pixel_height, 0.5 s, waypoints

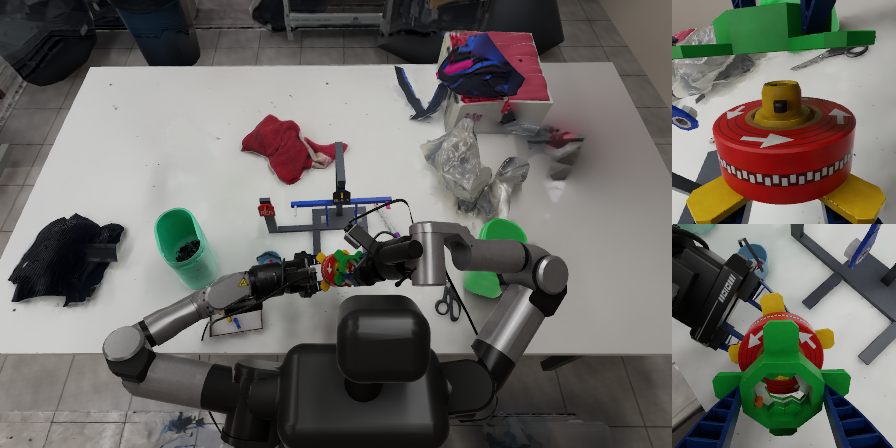R 36 945 429, -48 82 29, 62 8 78, 62. L -19 1033 461, 89 34 30, 15 41 -90, 44. Camera 1157, -1 86 51, 100 1 0

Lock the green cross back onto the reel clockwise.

R351268201500501500484 L333270124500500500476
